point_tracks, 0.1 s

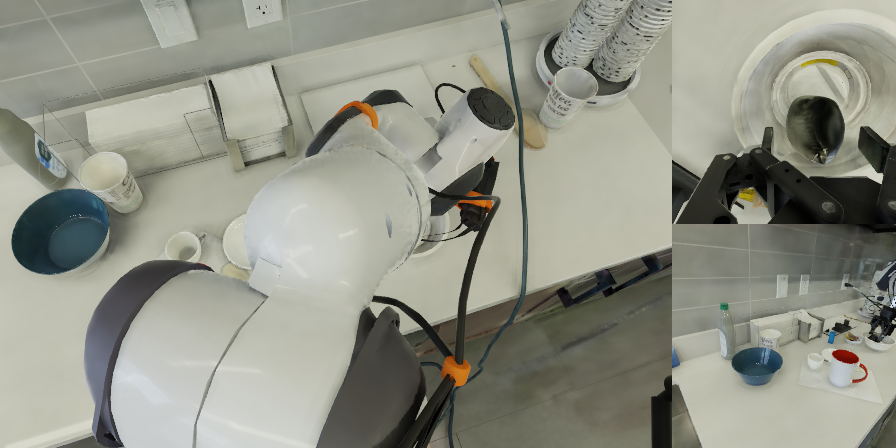R 123 -21 883, -20 36 91, -33 85 -41, 74. Camera 846, 0 -42 -91
0: (423.7, 186.1, 0.773)
1: (406.8, 193.1, 0.902)
2: (393.2, 234.2, 0.863)

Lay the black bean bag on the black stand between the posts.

0: (423.0, 188.1, 0.774)
1: (406.6, 194.2, 0.903)
2: (393.0, 235.6, 0.865)
